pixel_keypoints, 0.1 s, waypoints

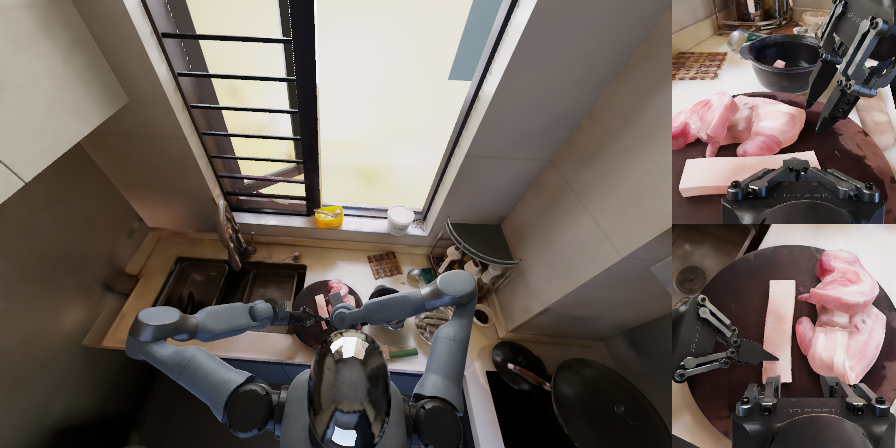R -8 405 1115, -13 36 93, 94 -25 22, 43. L -50 417 1155, 79 26 55, 19 75 -63, 0. Camera 1433, 2 -64 -76

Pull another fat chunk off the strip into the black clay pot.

R497646504485652502501642506 L465639500489646500488639500
